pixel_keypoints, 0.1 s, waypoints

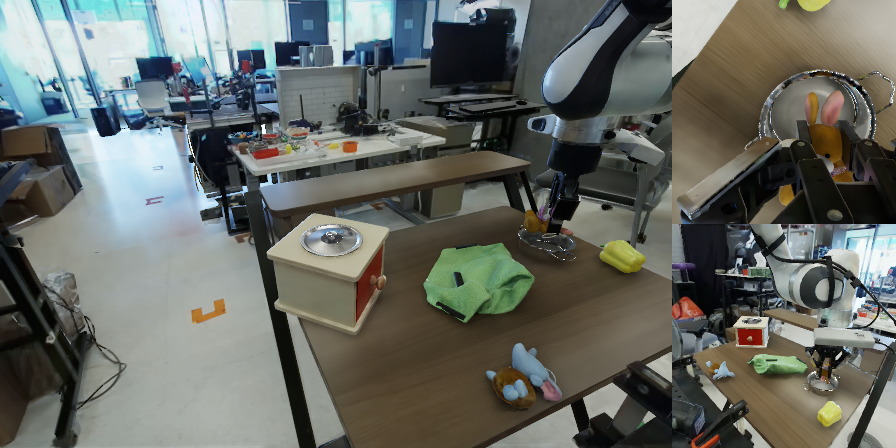R 427 2 640, 4 89 45, -46 42 -78, 26. Camera 370, -3 -89 -46

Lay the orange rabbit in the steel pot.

R729439525712520507713527539
